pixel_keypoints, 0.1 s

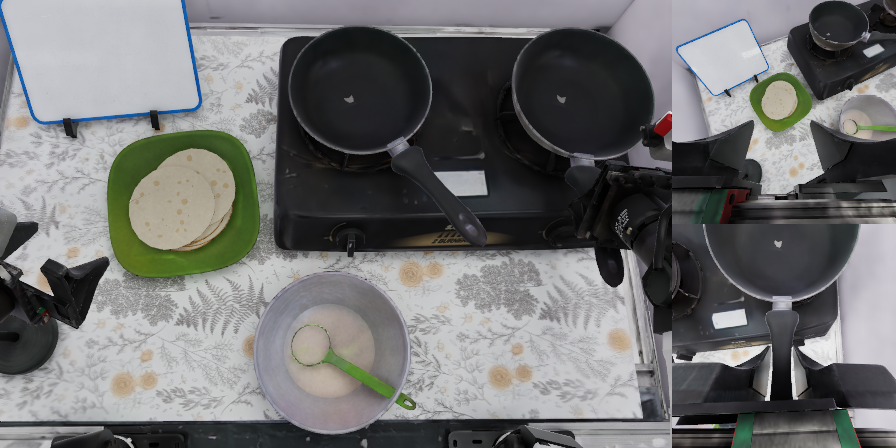R 342 -25 672, 2 -50 86, 99 12 5, 30. L -305 24 559, 36 -68 64, 91 40 -8, 92. Camera 852, 3 -26 -96

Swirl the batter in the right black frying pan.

R791527518748449512763452508 L145663500274564499185501500
